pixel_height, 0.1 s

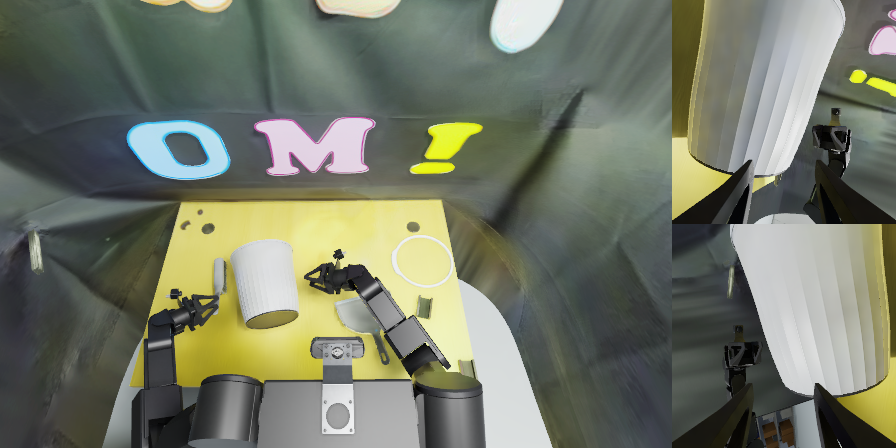R -100 1126 547, -94 33 10, 32 94 -8, 43. L -401 1133 473, 75 35 57, 24 -94 25, 43. Camera 1347, -1 83 56, 100 2 0

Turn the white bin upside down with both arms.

R309285183513497493480 L221306181510503510481
